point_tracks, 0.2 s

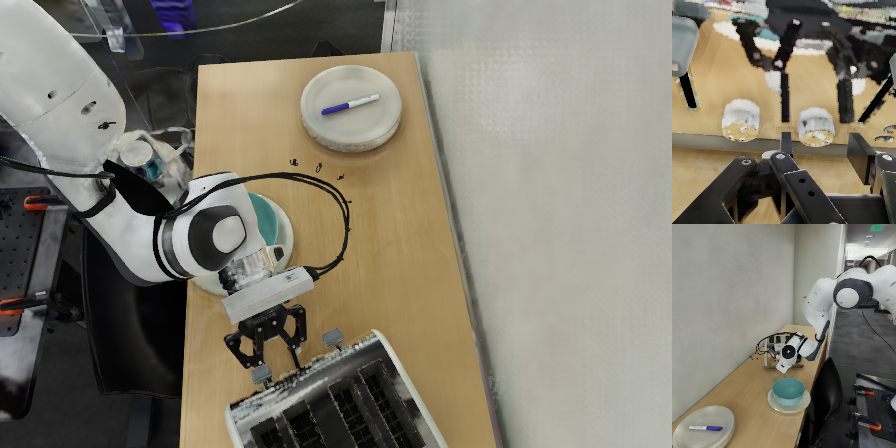R -92 246 853, 29 93 24, -88 36 -31, 48. Camera 926, 0 -45 -89
0: (258.4, 306.6, 0.824)
1: (300.0, 360.8, 0.863)
2: (262.9, 378.9, 0.842)

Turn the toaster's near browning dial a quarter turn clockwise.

0: (260.0, 307.9, 0.825)
1: (302.4, 361.2, 0.865)
2: (265.2, 379.8, 0.844)
